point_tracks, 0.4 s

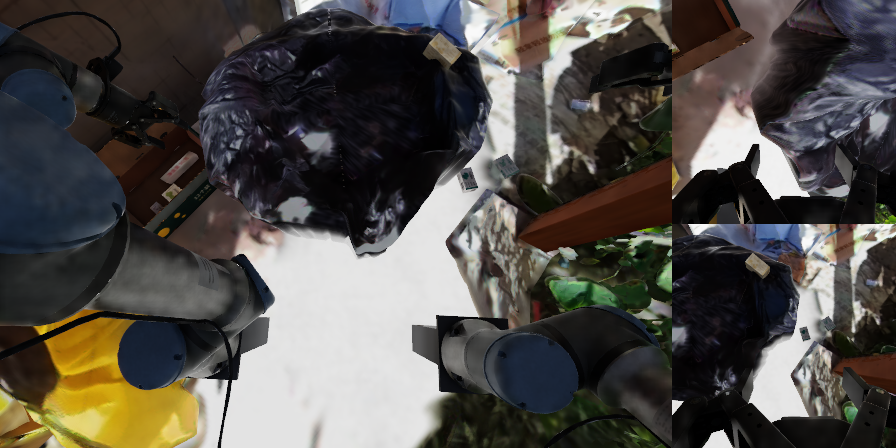R 381 -179 396, 4 -19 98, 100 5 -3, 88. L -382 -208 720, 42 18 89, 83 -47 -30, 76. Camera 1183, -2 -28 -96
0: (746.1, 53.3, 0.279)
1: (585.8, 85.6, 0.398)
2: (670.7, 88.5, 0.395)
10: (121.4, 109.9, 0.613)
11: (188.4, 124.5, 0.705)
12: (161.3, 147.2, 0.734)

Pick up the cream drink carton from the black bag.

0: (723.8, 26.9, 0.288)
1: (572.0, 70.4, 0.408)
2: (654.2, 67.7, 0.405)
10: (121.4, 109.9, 0.613)
11: (188.3, 124.6, 0.706)
12: (161.3, 147.1, 0.734)
